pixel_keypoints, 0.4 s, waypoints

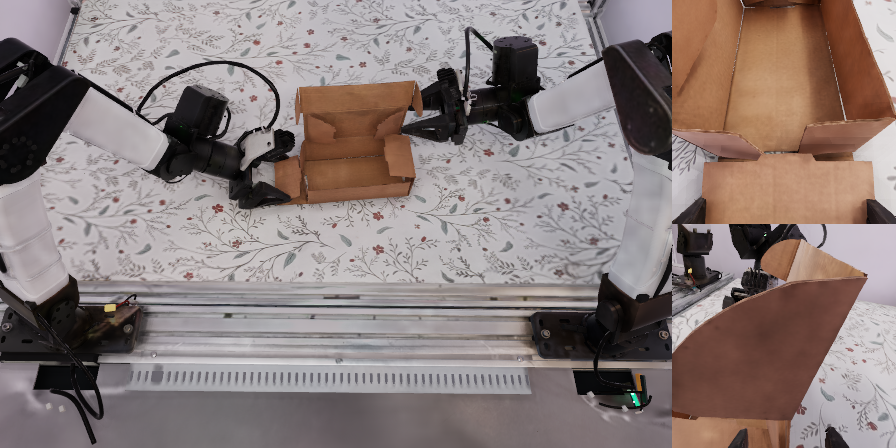R 117 -178 811, -99 13 6, -11 -95 29, 41. L -92 -80 854, 81 20 55, 8 89 -44, 80. Camera 750, 2 -45 -90

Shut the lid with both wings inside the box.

R640331503572373505566321508 L384403500449465502447400497
